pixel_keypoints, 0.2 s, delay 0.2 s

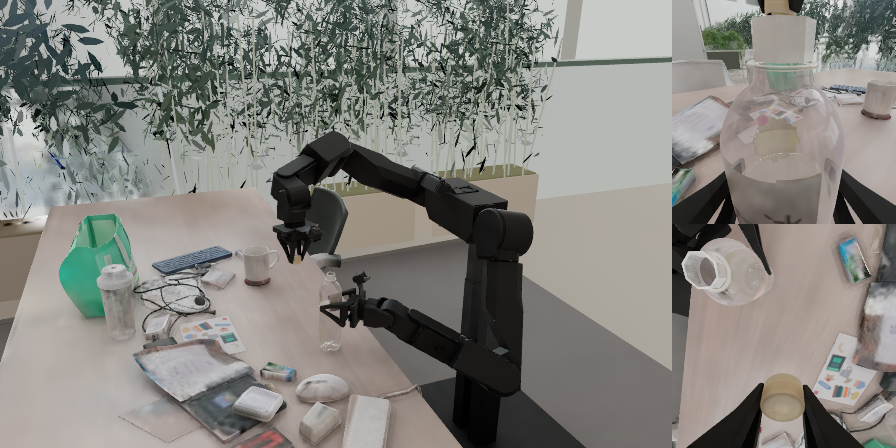R -107 89 1599, 0 95 30, -79 18 -58, 28. L -21 214 1617, -95 -11 30, 32 -32 89, 61. Base. Camera 887, 0 -94 -34

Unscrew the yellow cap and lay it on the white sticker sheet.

R431513540438575528427577540 L535629500496610497488628503 B500500500
